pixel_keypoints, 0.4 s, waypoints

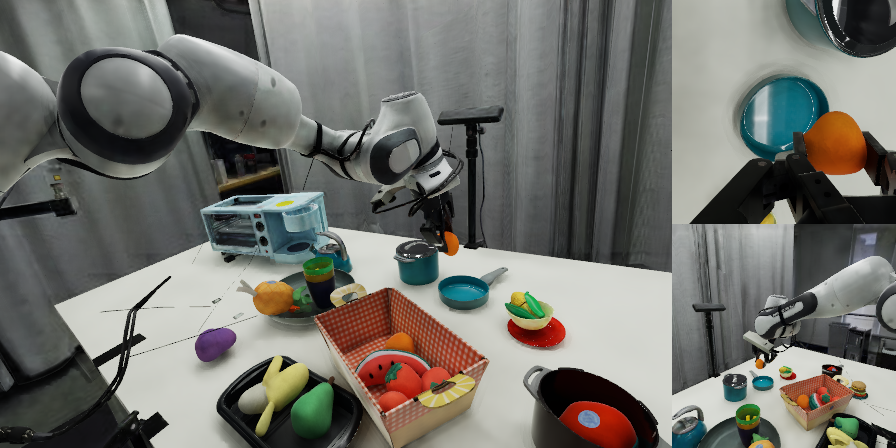R 252 39 758, 39 78 48, 51 -62 60, 44. Camera 464, -16 -94 -31

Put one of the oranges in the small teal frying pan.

R599489526610557535612547505
